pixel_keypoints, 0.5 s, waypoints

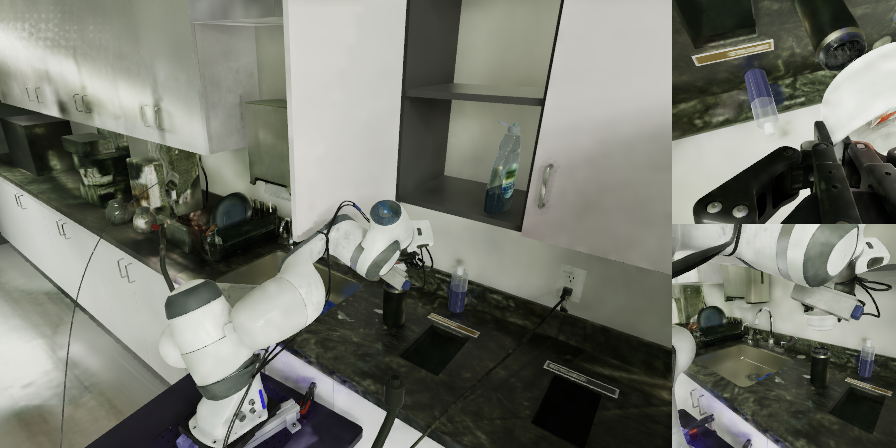R 205 112 1220, 28 40 87, -73 -50 47, 8. Camera 1048, 0 -92 -38

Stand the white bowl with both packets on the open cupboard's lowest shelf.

R584411431597450430592445429
